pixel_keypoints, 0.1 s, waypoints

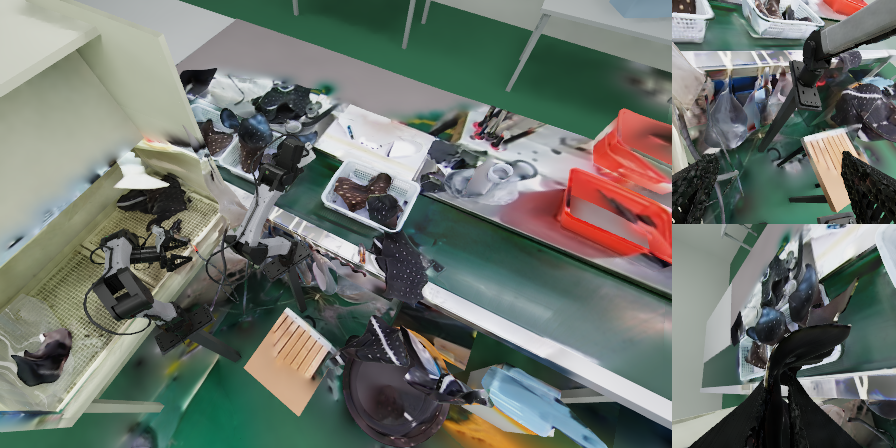R -172 -242 1154, -12 -46 88, 50 73 46, 13. L -548 100 1173, 81 -4 58, 51 54 -67, 94. Camera 1315, 0 -51 -86

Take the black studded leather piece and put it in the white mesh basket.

R463412514463390512466397507 L314545500355556496349526503
